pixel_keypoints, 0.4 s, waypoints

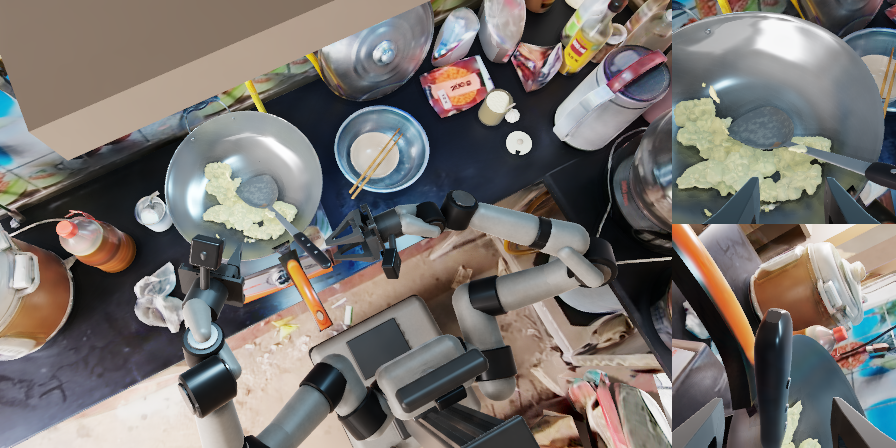R -1 47 927, -92 39 9, -33 -62 -71, 44. L -178 40 812, 20 -68 70, 97 22 -6, 27. Camera 1231, 0 -27 -96

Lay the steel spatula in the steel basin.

R538509507486555500478535516 L369619500410539500382530500
